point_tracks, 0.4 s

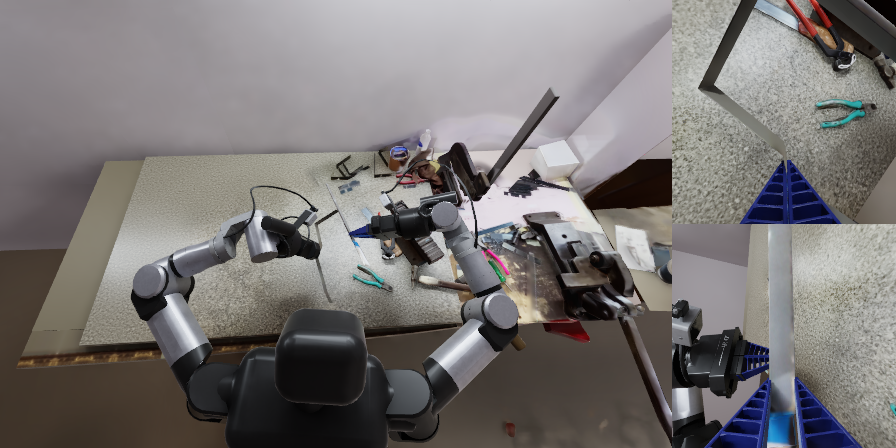R 53 32 936, -89 10 45, 46 26 85, 22. L -58 86 975, 49 17 85, 78 35 -52, 3. Camera 1046, 1 -49 -87
0: (390.0, 230.6, 0.883)
1: (350.2, 232.6, 0.918)
2: (355.7, 235.8, 0.954)
10: (295.9, 246.4, 0.873)
11: (320.8, 251.6, 0.969)
12: (315.6, 248.9, 0.981)

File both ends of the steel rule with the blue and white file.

0: (397.1, 246.2, 0.859)
1: (357.4, 248.5, 0.904)
2: (359.9, 249.8, 0.921)
10: (295.9, 246.3, 0.873)
11: (320.5, 251.5, 0.970)
12: (315.9, 249.1, 0.980)
